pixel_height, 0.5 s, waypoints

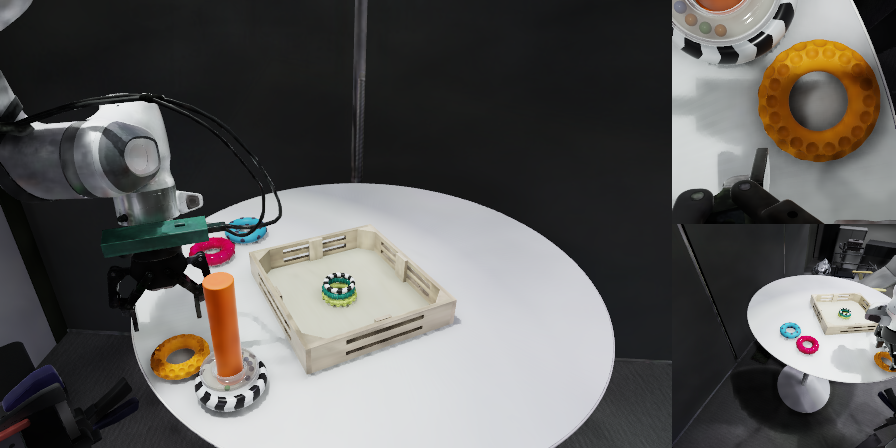R -260 482 544, 9 96 -27, -94 0 -34, 88. Camera 533, 0 48 88, 100 -1 0

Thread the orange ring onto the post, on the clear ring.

R174332037500473499500
